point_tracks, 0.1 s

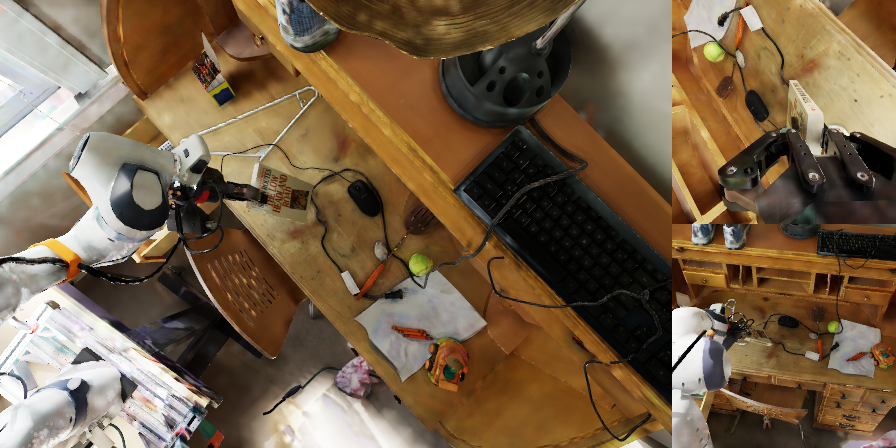R -179 -59 774, 63 15 76, -77 -6 64, 21. Camera 1091, 0 -8 -100
0: (211.1, 186.2, 0.683)
1: (263.9, 198.7, 0.761)
2: (253.1, 198.6, 0.787)

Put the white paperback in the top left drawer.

0: (177.9, 167.4, 0.666)
1: (233.0, 181.4, 0.751)
2: (228.0, 181.8, 0.764)
